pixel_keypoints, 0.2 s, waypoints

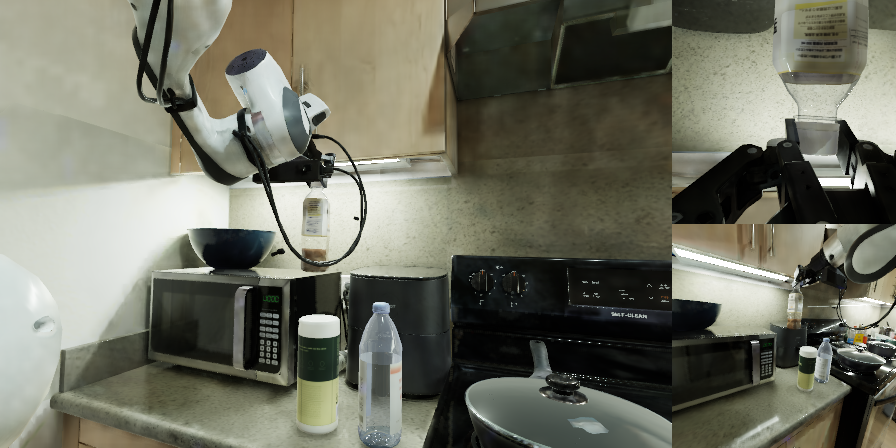R -43 -97 853, 28 44 85, -95 1 31, 31. Camera 364, 2 -100 6

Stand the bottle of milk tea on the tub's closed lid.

R461384433487434446477435436
